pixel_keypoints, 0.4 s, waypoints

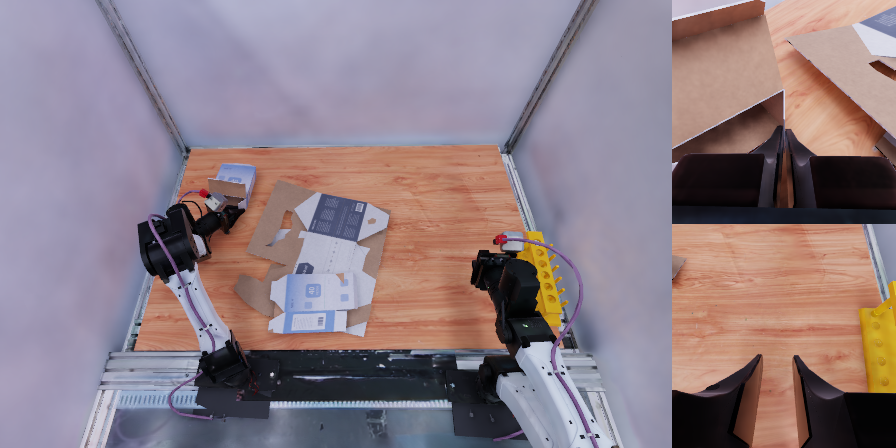R 367 96 903, 5 -57 82, 100 3 -5, 30. L -298 -46 1127, 67 -57 47, 72 64 -26, 2. Camera 953, -2 -53 -85

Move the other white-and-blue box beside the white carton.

R660610500633557500657558500 L377513495405474502401472500
